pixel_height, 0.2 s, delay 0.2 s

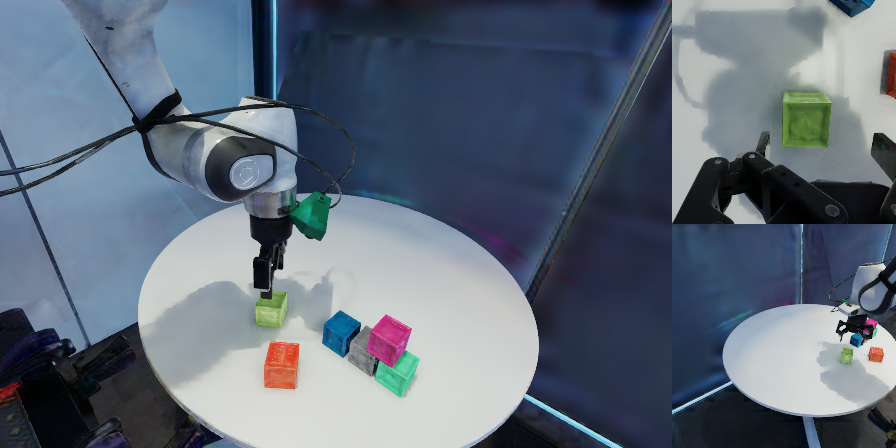R -90 406 485, 2 100 1, -8 1 -100, 88. Camera 509, 4 47 88, 100 -9 0

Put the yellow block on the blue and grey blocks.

R272282098498501502500
